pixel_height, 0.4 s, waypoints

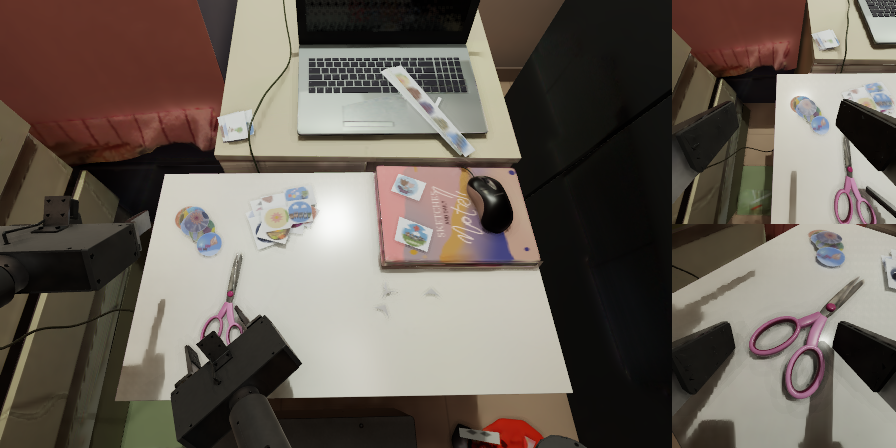R -179 577 64, -49 67 56, 75 -1 66, 85. L -306 435 196, -2 74 67, 100 0 4, 86. Camera 599, 2 91 41, 100 -2 0

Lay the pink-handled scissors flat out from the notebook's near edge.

R218334018500500500501 L110223161499500501500
